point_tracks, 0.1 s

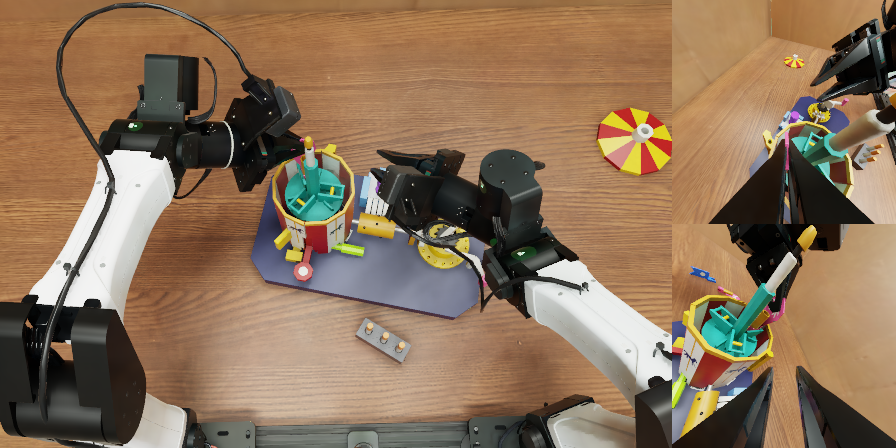R 62 -80 749, -76 -46 45, 30 -87 -39, 24. L -48 -101 751, 83 -6 56, 33 85 -40, 2. Camera 886, 0 -33 -94
0: (461.5, 204.4, 0.696)
1: (377.6, 178.8, 0.758)
2: (388.6, 148.1, 0.741)
10: (213.9, 145.9, 0.684)
11: (302.5, 154.1, 0.747)
12: (297.3, 140.6, 0.756)

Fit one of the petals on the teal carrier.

0: (461.5, 204.3, 0.696)
1: (377.5, 178.8, 0.758)
2: (388.6, 147.8, 0.741)
10: (210.1, 133.1, 0.693)
11: (299.5, 145.5, 0.751)
12: (294.9, 135.1, 0.762)
